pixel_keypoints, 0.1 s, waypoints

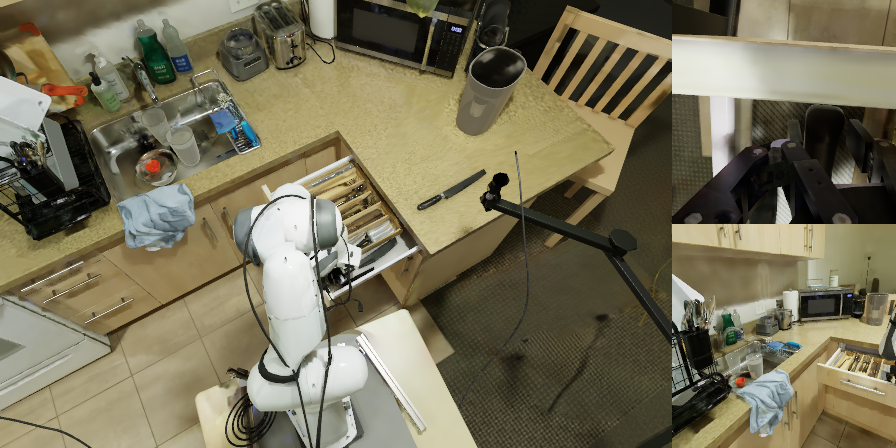R -9 189 1508, 0 53 85, -56 -71 44, 38. Camera 1306, 0 -46 -89

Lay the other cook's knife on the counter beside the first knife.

R507549494512584493501562496
